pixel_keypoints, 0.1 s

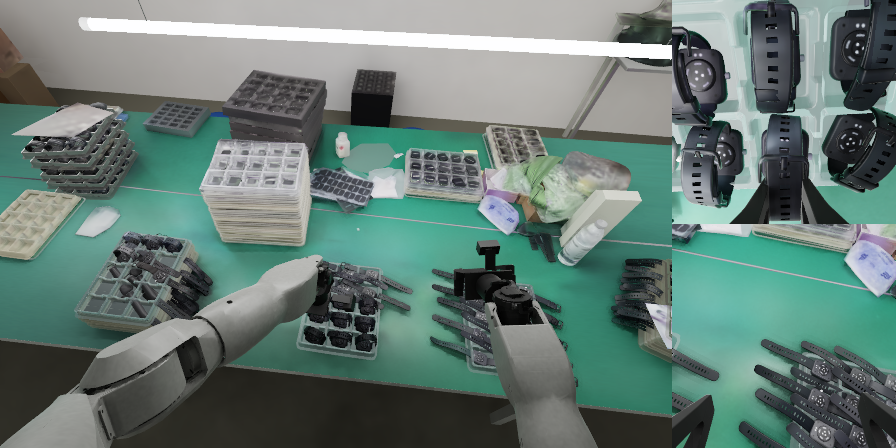R 351 121 837, 7 -20 98, 99 -8 -9, 90. L -50 253 973, 0 63 78, -20 76 -61, 18. Base. Camera 994, 0 -63 -78

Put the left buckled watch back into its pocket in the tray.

R657600500617573500658569500 L480600502481635505483621499 B500500500
